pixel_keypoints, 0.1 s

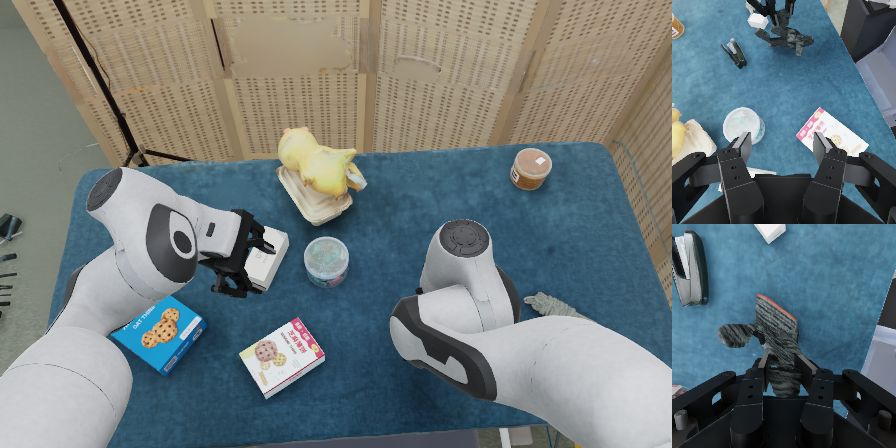R 187 181 1069, 2 50 87, 25 84 -49, 26. L -128 78 978, 53 38 76, -23 93 -30, 60. Camera 1181, -2 -49 -87

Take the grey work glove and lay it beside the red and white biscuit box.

R611582470599613467604628479 L383521524427589517440522514
